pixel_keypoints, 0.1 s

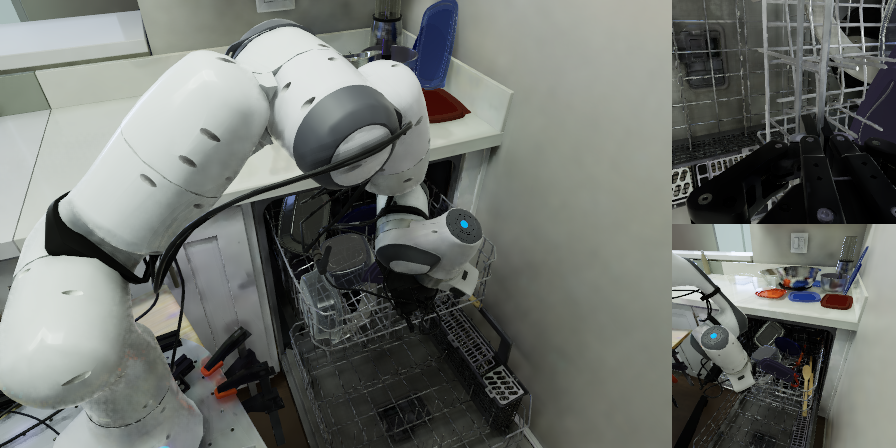R 172 177 1014, -13 51 85, -35 -83 44, 5. Camera 547, -1 -77 -64

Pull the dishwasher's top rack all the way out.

R603613451588648456584638454
